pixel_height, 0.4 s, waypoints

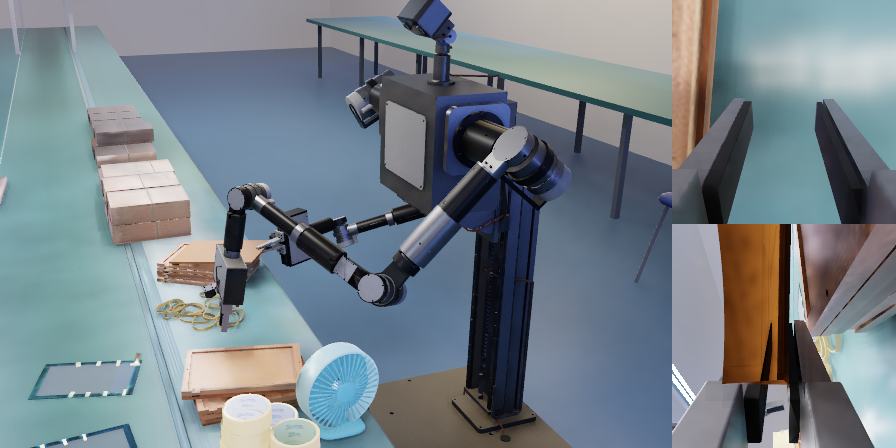R -213 812 2015, -76 6 -65, 9 100 -2, 6. L -253 797 1534, -15 99 -6, -29 1 96, 25. Base. Head 0 49. Camera 894, 0 34 94, 100 0 0

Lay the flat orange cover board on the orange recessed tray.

R261249082500499501565 L223323097500500500501 E500500
